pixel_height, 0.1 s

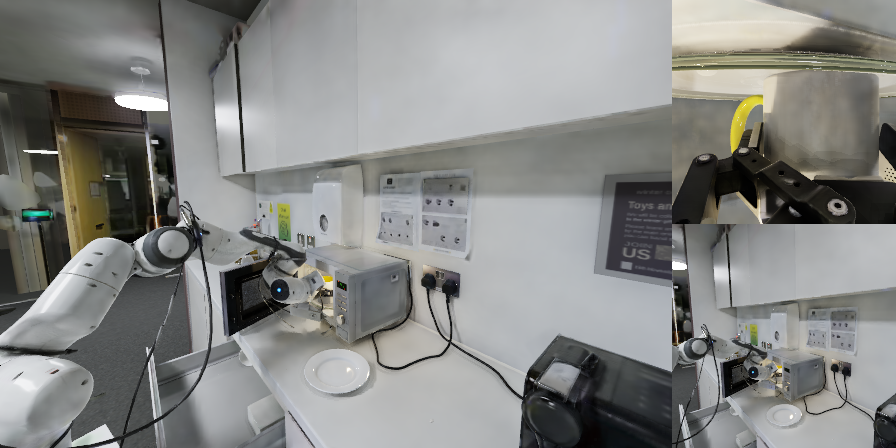R -51 449 1126, 41 36 84, -90 -1 44, 88. Camera 542, 0 14 99, 100 2 0

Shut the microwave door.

R327289101502500499500
